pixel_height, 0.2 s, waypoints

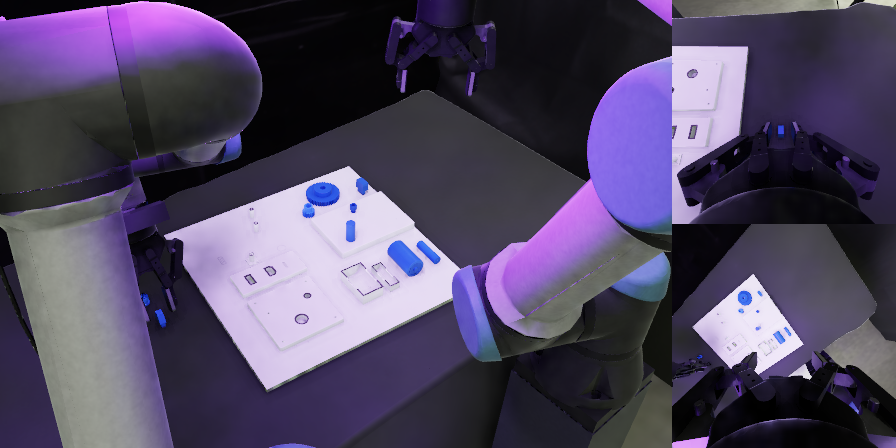R 140 514 893, -2 100 1, 100 2 -7, 85. L -272 794 739, 26 88 -41, -85 0 -53, 32. Camera 835, 0 65 76, 100 0 0

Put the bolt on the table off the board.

L154296057501500501511
